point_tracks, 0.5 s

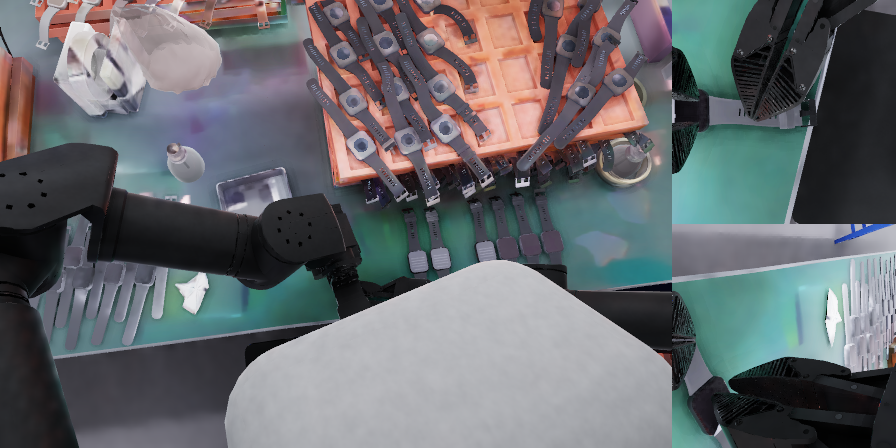R 14 135 861, -85 -2 53, 17 -95 24, 0. L -6 85 849, 0 27 96, -94 32 -9, 14. Camera 886, 0 -25 -97
0: (402.1, 302.1, 0.798)
1: (342.6, 300.5, 0.859)
2: (344.3, 290.0, 0.864)
10: (332.4, 256.6, 0.733)
11: (324.2, 272.6, 0.847)
12: (341.5, 266.6, 0.851)

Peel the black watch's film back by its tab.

0: (403.4, 303.5, 0.803)
1: (344.8, 302.1, 0.866)
2: (346.6, 291.7, 0.871)
10: (326.8, 240.8, 0.730)
11: (319.6, 257.5, 0.845)
12: (336.3, 251.4, 0.848)
